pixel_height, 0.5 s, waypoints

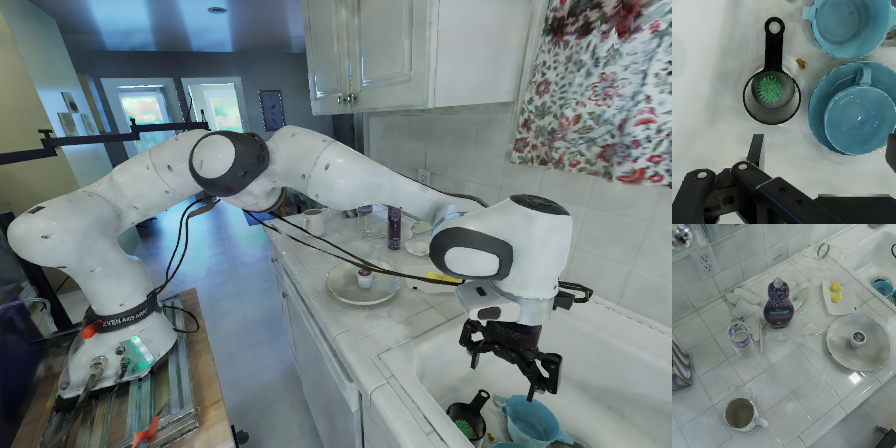R 268 478 350, 0 100 0, 69 0 -73, 88. Camera 486, -3 38 92, 100 7 0

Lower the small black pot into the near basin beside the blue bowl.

R494379012500498501501
